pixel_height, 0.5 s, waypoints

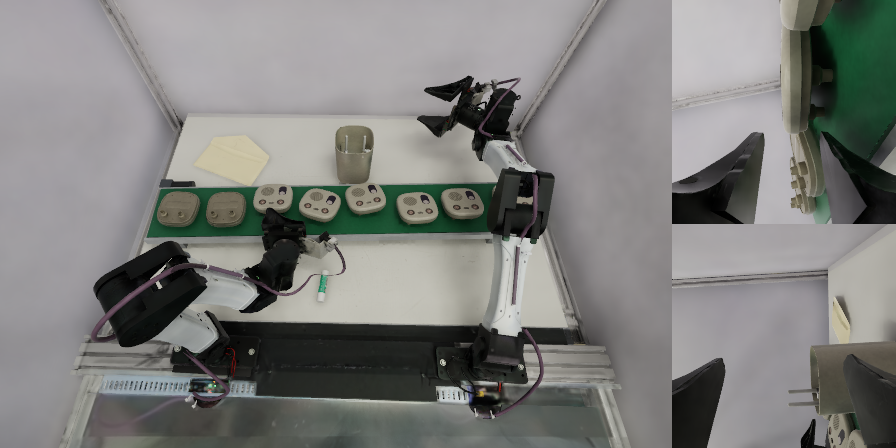R 244 649 750, -76 2 65, 0 100 -4, 88. L -162 738 439, -1 25 97, 0 97 -25, 44. Camera 844, -1 87 50, 100 1 0

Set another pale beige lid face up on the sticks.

R427104195 L276217110499501502500
